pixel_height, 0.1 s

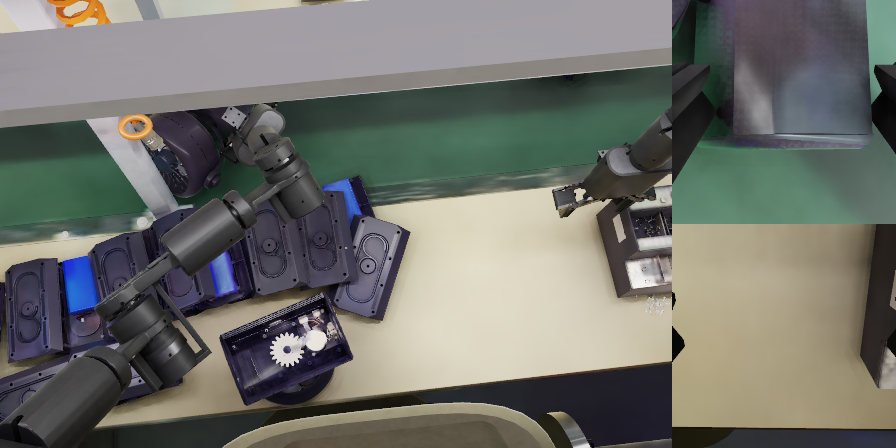R 410 1047 387, -1 100 1, 99 1 11, 78. L -163 1131 588, -23 80 56, 57 -36 74, 64. Camera 1232, 0 95 33, 100 0 0

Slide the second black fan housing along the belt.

R589209185500500500500 L250121103500501500459
